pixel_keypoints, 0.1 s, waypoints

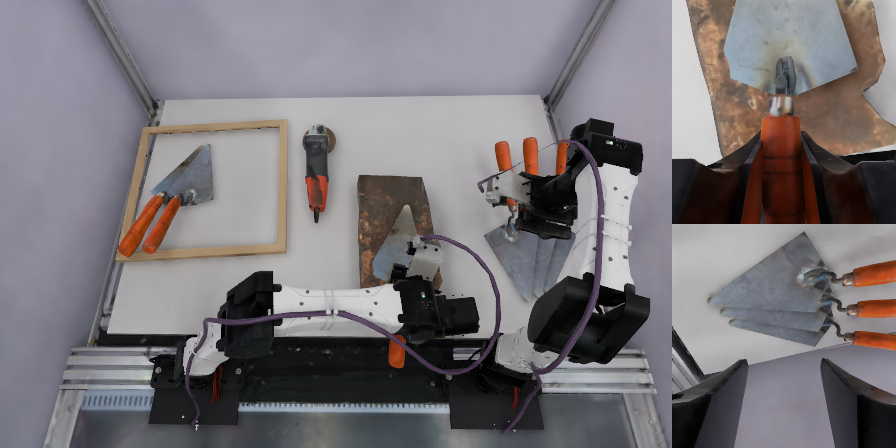R 405 -8 849, -13 31 94, 17 -93 33, 61. L 130 144 877, 4 -28 96, 98 20 2, 27. Camera 964, -3 -47 -88

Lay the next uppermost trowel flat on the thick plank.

R745459502704520503705468501 L570649498569604497559601498
